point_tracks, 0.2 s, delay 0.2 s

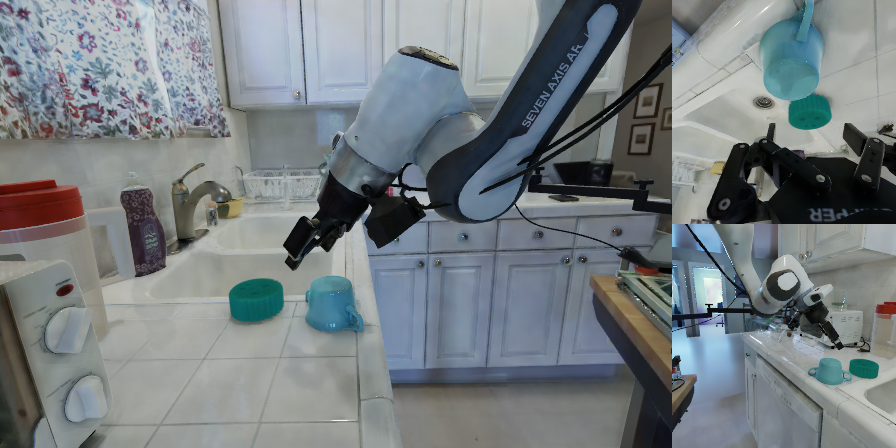R -47 56 555, -44 71 55, -56 25 -79, 88. Camera 305, -4 -97 -25
0: (340.3, 204.7, 0.490)
1: (327.1, 247.5, 0.598)
2: (286.8, 268.9, 0.513)

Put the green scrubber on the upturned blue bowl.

0: (289.2, 203.4, 0.524)
1: (288.3, 251.9, 0.622)
2: (249.8, 274.5, 0.531)
